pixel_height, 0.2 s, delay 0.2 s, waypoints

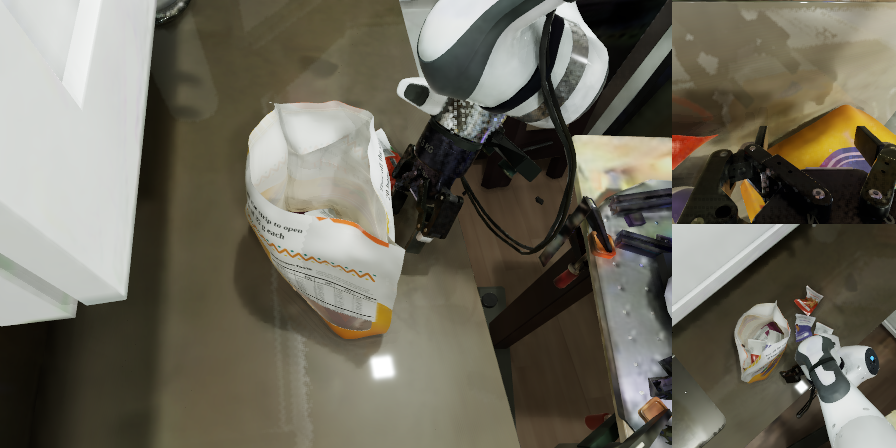R 91 587 287, -37 80 -47, 19 -42 -88, 88. Camera 630, 0 89 45, 100 0 0

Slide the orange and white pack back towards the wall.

R368239039500500500500
